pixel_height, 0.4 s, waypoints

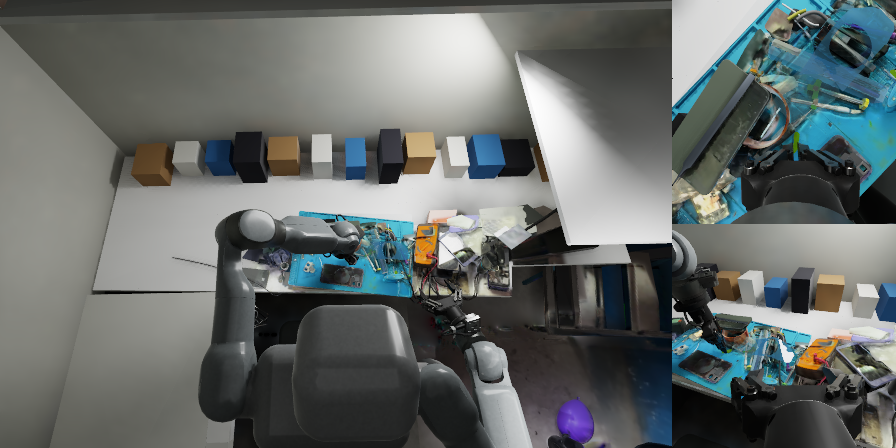R 299 1175 274, -25 57 78, 95 2 30, 89. L 35 1338 414, 10 99 9, 62 1 -79, 8. Camera 1382, -1 92 39, 100 1 0

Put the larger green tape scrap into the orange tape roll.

L350254089505515501492
